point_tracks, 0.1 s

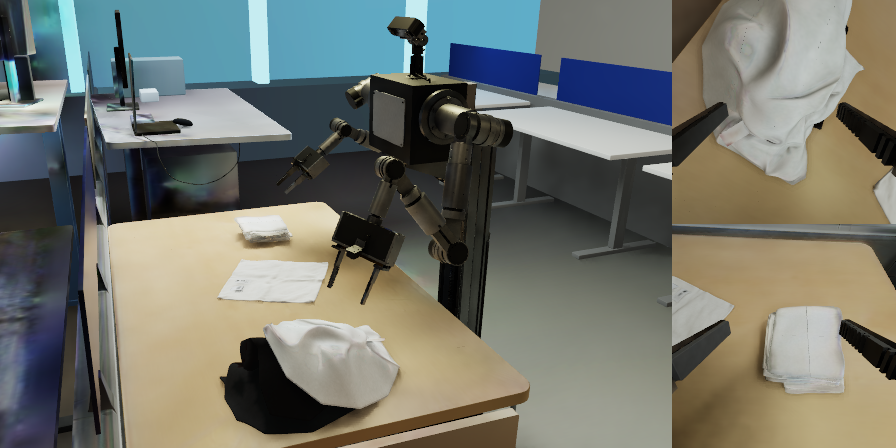R -191 -138 2293, -73 68 -6, -38 -34 86, 92. L 27 159 1489, -36 93 8, -78 -34 53, 92. Base. Head 0 50. Camera 862, 0 -94 -34
0: (307.9, 164.4, 2.300)
1: (288.5, 191.0, 2.245)
2: (279.0, 182.0, 2.341)
10: (365.5, 243.9, 1.480)
11: (329.1, 281.7, 1.518)
12: (366.3, 300.4, 1.459)
base: (0.000, 0.000, 0.000)
head: (0.000, 0.871)

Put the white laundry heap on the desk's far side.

0: (307.8, 164.4, 2.300)
1: (288.5, 191.0, 2.245)
2: (279.1, 182.0, 2.342)
10: (365.7, 250.1, 1.473)
11: (327.0, 288.6, 1.497)
12: (369.1, 306.9, 1.461)
head: (0.000, 0.870)
